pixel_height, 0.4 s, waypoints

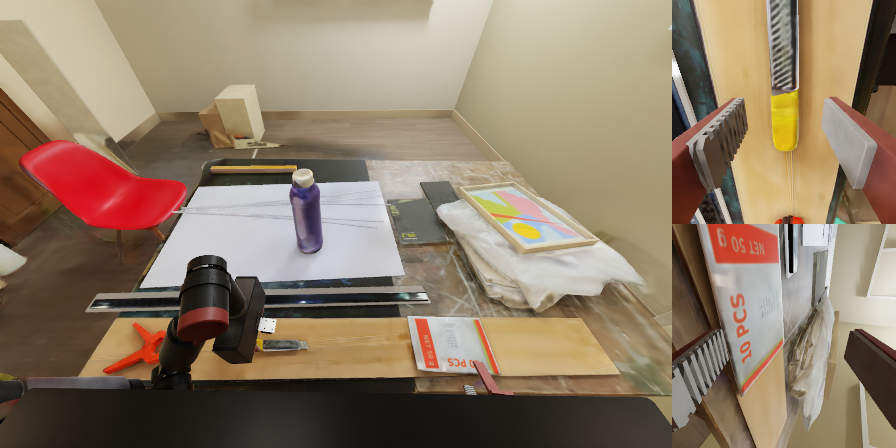R 291 570 86, 8 40 91, 5 -91 40, 69. L -185 577 174, 0 100 0, 1 0 -100, 44. Base. Head 0 47. Camera 659, 0 73 68, 100 0 0

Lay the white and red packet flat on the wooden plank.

R476382093500500500501 L258337081500500500501 B500500500 E500499
